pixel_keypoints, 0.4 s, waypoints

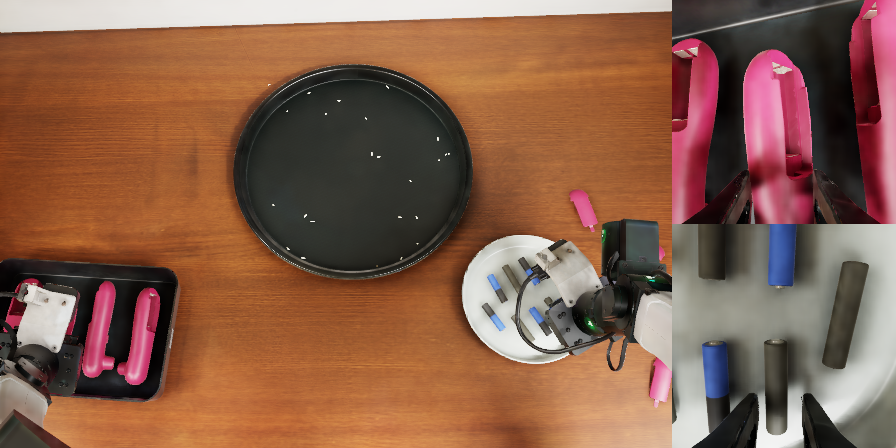R 316 128 916, -8 19 98, 86 -48 17, 22. L -383 160 902, -14 -15 98, 96 20 17, 30. Camera 925, -3 -37 -93

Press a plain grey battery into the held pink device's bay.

R768631500715649500738628500 L200678414258633423228627431
